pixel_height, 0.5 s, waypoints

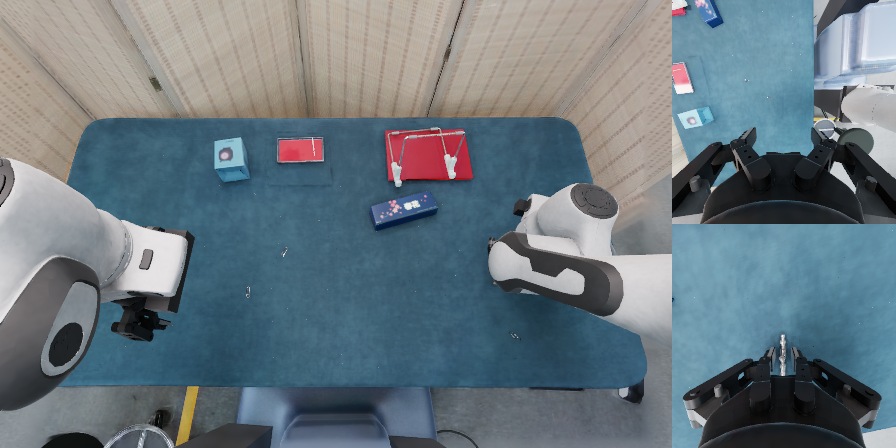R 392 832 245, 0 100 0, 95 0 -33, 26. L -251 545 115, 1 100 1, -8 1 -100, 85. Camera 866, 0 92 38, 100 0 0

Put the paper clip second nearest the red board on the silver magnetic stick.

R514255088500500500559
